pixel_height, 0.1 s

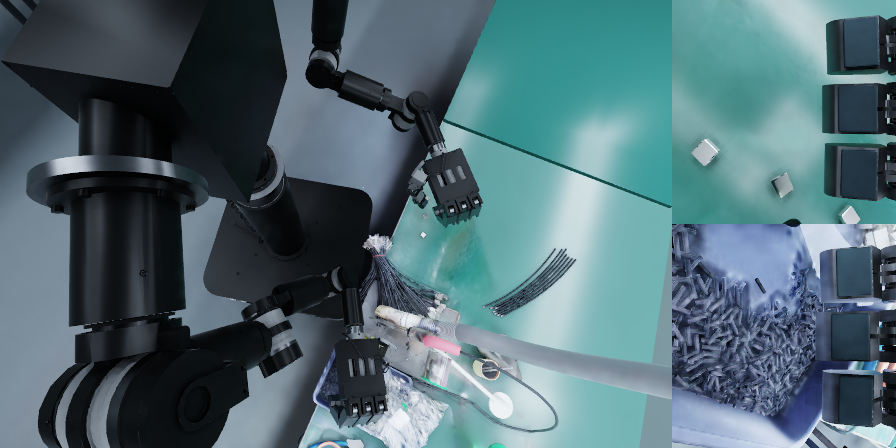R 64 904 -153, -23 94 -25, 51 33 79, 23, tips -113 -70 126, -96 -96 126, -73 -115 126, -51 -133 119. L 276 852 332, 3 99 12, 84 5 -55, 23, tips -112 69 128, -96 96 125, -73 116 125, -50 133 117. Base. Camera 920, 0 95 32, 100 0 0

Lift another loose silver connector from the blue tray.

R361392016500502500499t500500500i501501500r500501500 L431209068500500500499t500500500i500500500m500500500r500500500 B500500500
